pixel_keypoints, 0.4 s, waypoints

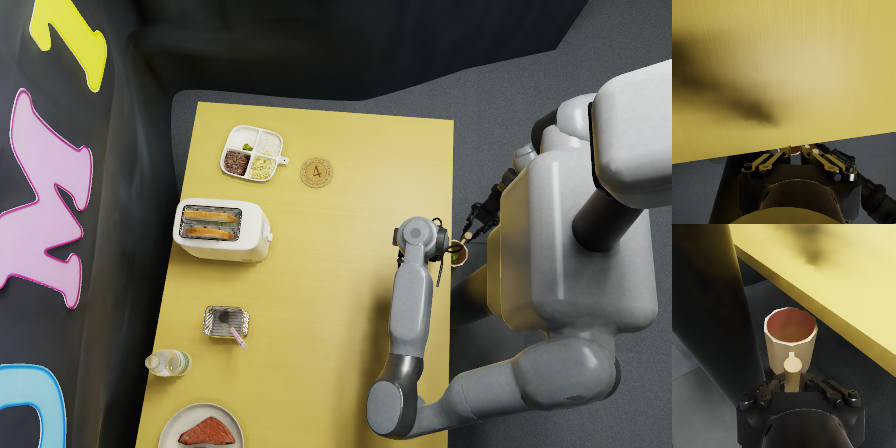R 395 45 1522, -45 72 53, -77 -61 19, 22. L 275 60 1339, 30 11 95, 12 -99 8, 16. Camera 1391, 0 -28 -96

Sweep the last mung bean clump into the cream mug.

R661470503640516505635510502 L596528499603521500601546499
